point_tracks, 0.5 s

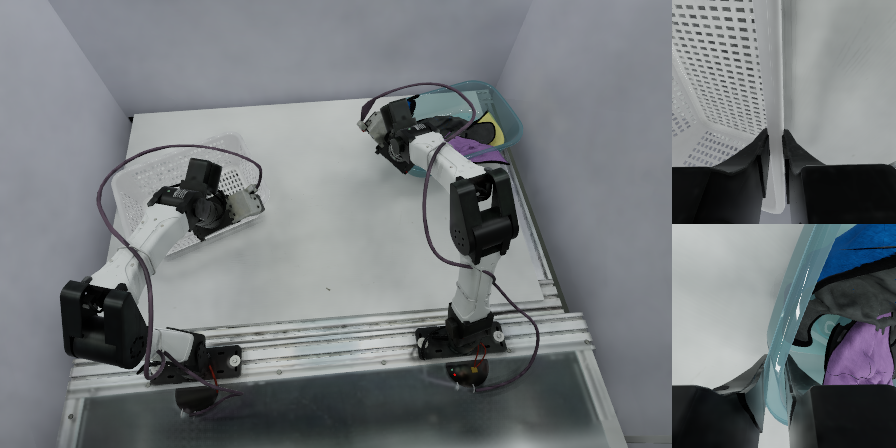R 186 -161 1086, 4 -7 100, 65 -75 -8, 14. L -303 6 980, 1 10 99, 43 90 -10, 13. Camera 993, -2 -47 -89
0: (413.1, 158.8, 0.967)
1: (402.2, 167.8, 1.088)
2: (410.8, 157.9, 1.085)
10: (190.5, 220.7, 0.861)
11: (211.4, 232.5, 0.979)
12: (206.0, 220.1, 0.982)

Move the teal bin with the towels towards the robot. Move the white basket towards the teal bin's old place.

0: (412.7, 158.1, 0.970)
1: (404.5, 164.7, 1.091)
2: (409.5, 158.9, 1.089)
10: (190.4, 220.3, 0.861)
11: (210.2, 228.8, 0.979)
12: (206.8, 221.2, 0.981)
